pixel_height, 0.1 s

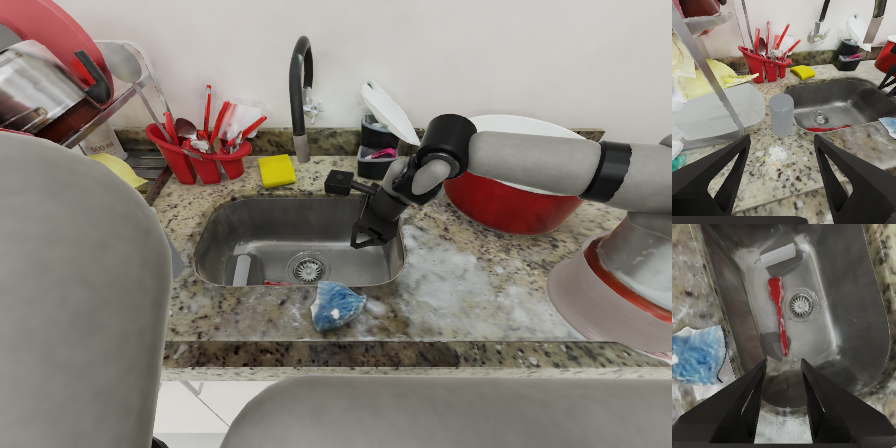R 45 426 392, -42 90 11, 27 0 96, 41. L -341 337 240, 19 34 92, 98 1 -21, 75. Base. Camera 476, 0 71 71, 100 0 0

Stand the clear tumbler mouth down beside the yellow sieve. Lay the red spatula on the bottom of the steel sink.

R359236051500500500502 L083273141500500500501 B500500500
